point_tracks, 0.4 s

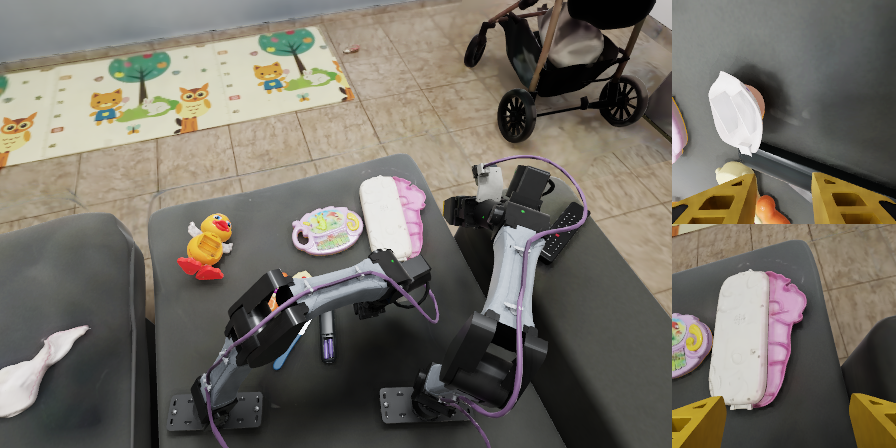R 287 -41 846, -21 -22 95, 98 -4 20, 63. L 55 173 905, -22 25 94, 18 96 -21, 26. Camera 935, 1 -54 -84
0: (496.7, 216.8, 0.732)
1: (447.1, 206.5, 0.838)
2: (480.5, 205.2, 0.855)
10: (374.8, 292.1, 0.792)
11: (360.7, 305.5, 0.900)
12: (357.1, 286.5, 0.910)

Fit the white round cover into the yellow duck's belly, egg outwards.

0: (497.0, 216.4, 0.732)
1: (447.4, 206.0, 0.838)
2: (480.8, 204.9, 0.855)
10: (375.0, 290.1, 0.778)
11: (361.8, 300.4, 0.890)
12: (359.1, 280.9, 0.897)
